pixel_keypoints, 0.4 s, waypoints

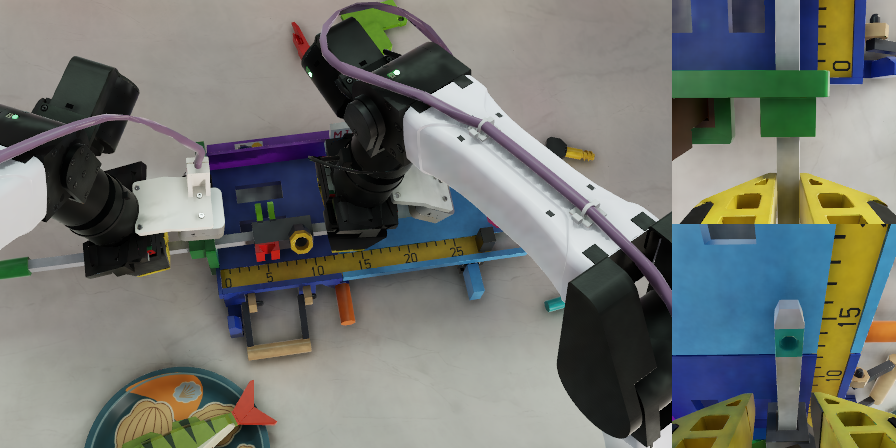R 1 -5 850, -27 42 87, 17 91 -38, 28. L -178 24 838, 28 34 90, 16 91 -39, 10. Camera 859, 4 -41 -91

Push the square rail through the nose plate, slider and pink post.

R530421515492472513500540511 L260472500325553501323518499
